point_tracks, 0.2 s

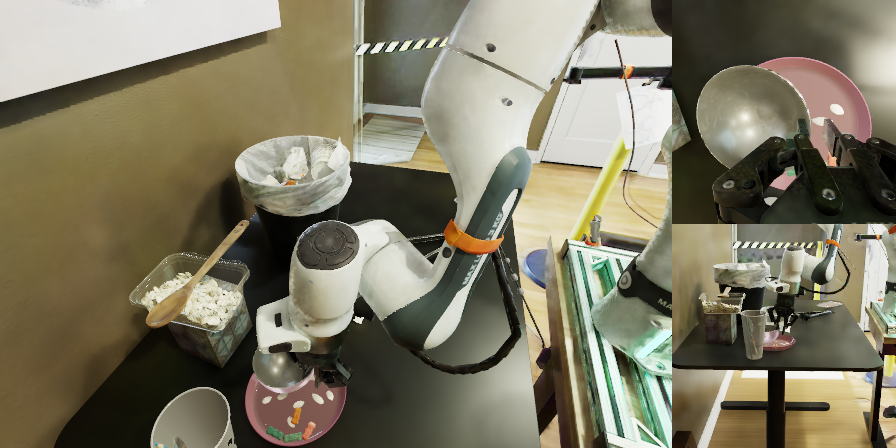R -41 273 607, -10 73 67, 84 43 -34, 23. Camera 642, -4 -80 -60
0: (317.4, 342.7, 0.527)
1: (303.5, 369.1, 0.614)
2: (323.0, 383.1, 0.600)

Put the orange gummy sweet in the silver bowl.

0: (316.7, 333.7, 0.511)
1: (302.4, 362.3, 0.599)
2: (322.5, 376.4, 0.584)
